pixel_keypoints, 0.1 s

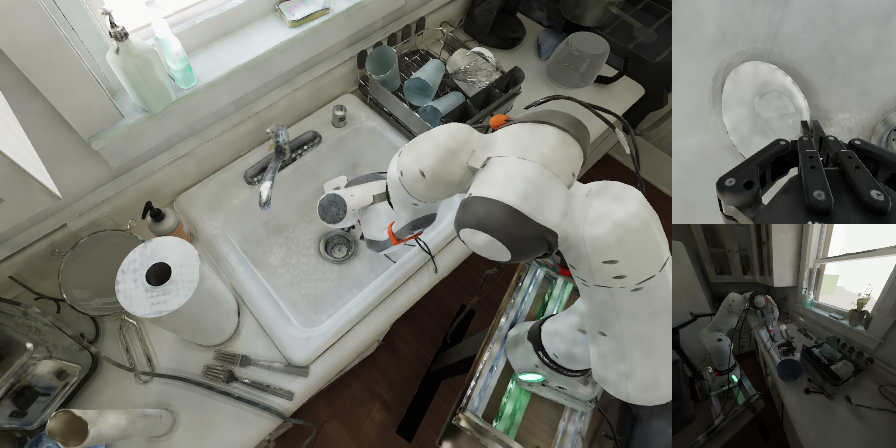R 67 -39 1123, 22 -3 98, -36 93 11, 4. Camera 835, 1 -46 -89

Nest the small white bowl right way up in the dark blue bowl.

R518474461525472466523479465
